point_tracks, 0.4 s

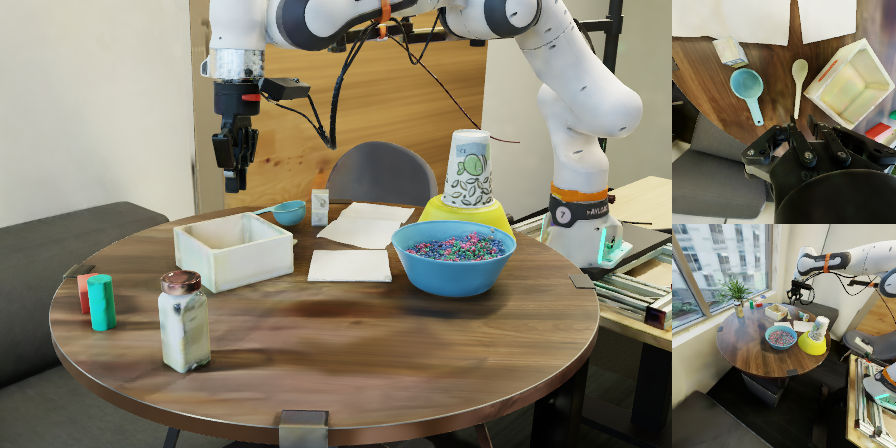R -165 -66 1224, -3 98 21, -26 20 -94, 28. Camera 431, 0 -95 -32
0: (236.7, 110.9, 1.198)
1: (241.9, 181.9, 1.247)
2: (230.5, 186.1, 1.201)

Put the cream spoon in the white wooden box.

0: (226.0, 126.4, 1.206)
1: (236.6, 197.3, 1.248)
2: (224.5, 201.2, 1.203)
